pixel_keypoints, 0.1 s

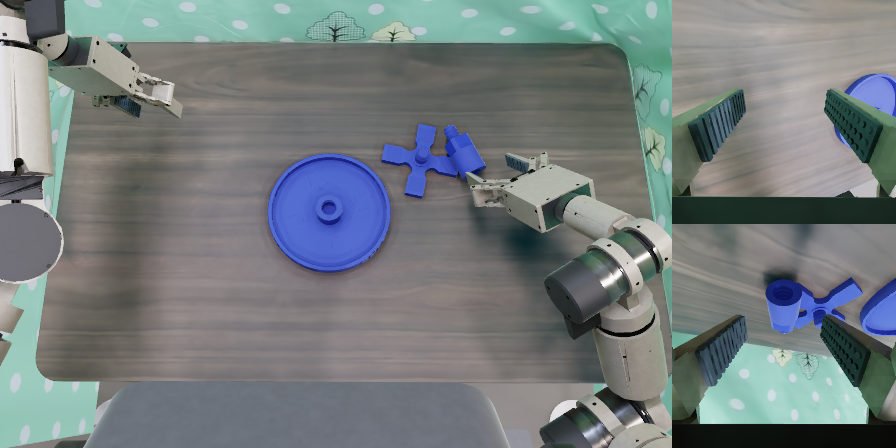R 236 -83 865, -28 -34 90, -90 42 -12, 61. L -266 -168 840, 30 19 93, 95 6 -31, 64. Camera 901, 0 -28 -96

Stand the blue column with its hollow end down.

R689448533669399529621432529 L267278500345331501300332499
